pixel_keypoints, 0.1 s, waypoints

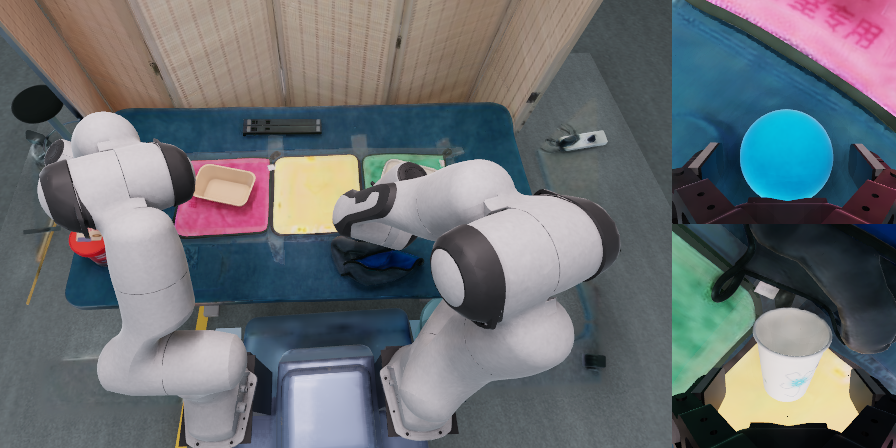R 82 -23 1111, -22 22 95, -72 62 -31, 85. L -567 -72 1215, 25 28 93, 56 74 -38, 85. Camera 1081, 1 -46 -89

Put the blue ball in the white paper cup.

R542474511541474509515508510 L287445500323483502310449498
